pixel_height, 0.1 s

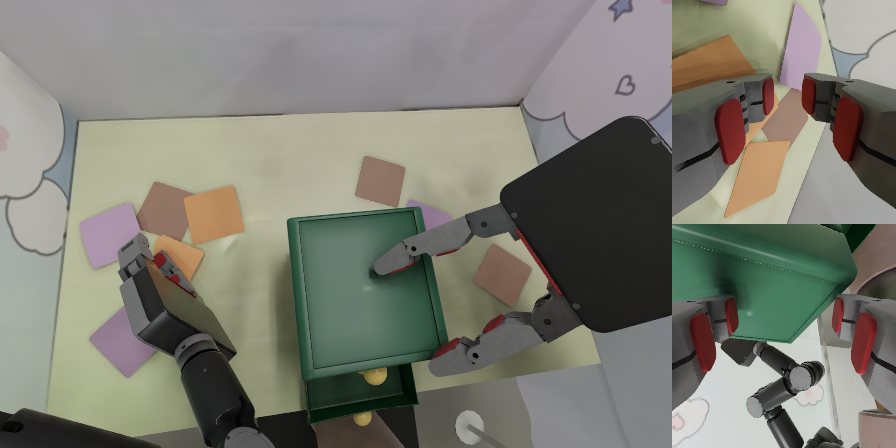R 138 383 5, -58 75 -33, 44 -5 -90, 106. L -268 600 111, -55 62 57, -44 -79 44, 39. Camera 629, 11 95 28, 99 -12 0

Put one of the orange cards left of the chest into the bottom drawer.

R414312246500500500500 L156261028499509500499
